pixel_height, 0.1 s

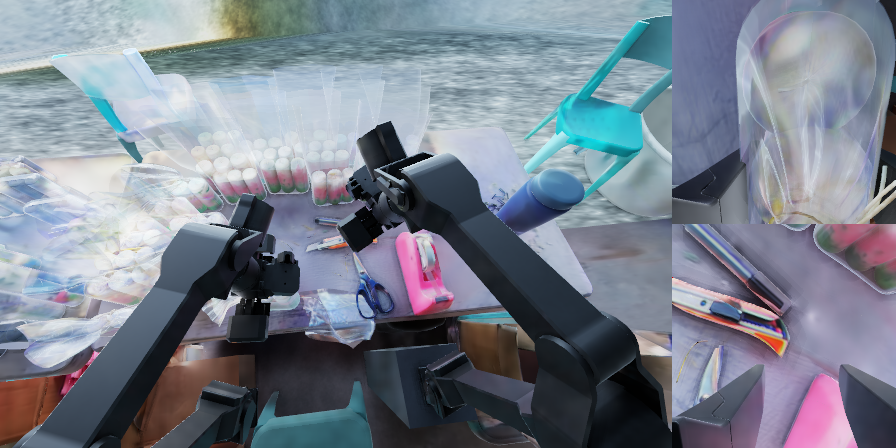R 92 466 252, -3 93 36, 82 -19 54, 34. L -145 523 108, 0 100 1, 2 1 -100, 38. Camera 635, 0 89 45, 100 0 0

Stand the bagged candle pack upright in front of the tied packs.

R374216159502492498501 L258298111500498500489
